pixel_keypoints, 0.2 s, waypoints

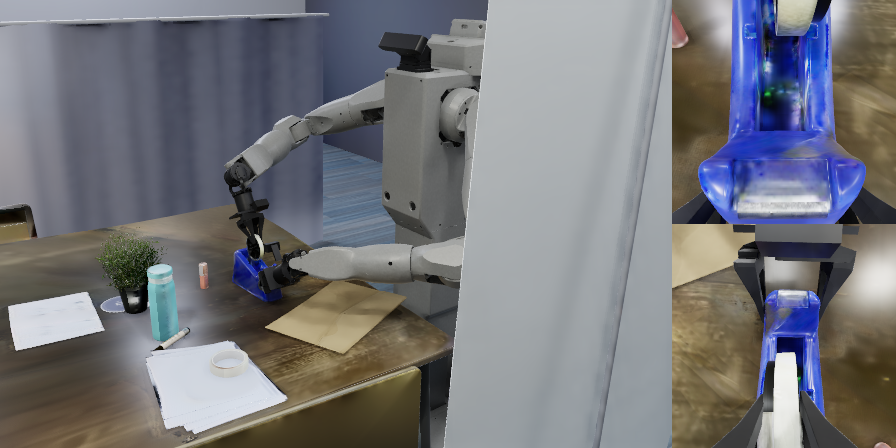R -243 48 2010, 31 95 -8, -79 21 -57, 21. L -199 178 1982, -47 32 82, 81 -20 55, 62. Base. Head 0 58. Camera 895, 0 -94 -34

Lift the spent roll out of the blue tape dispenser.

R408453494423508492415511495 L451572500444584498424592502 E500500
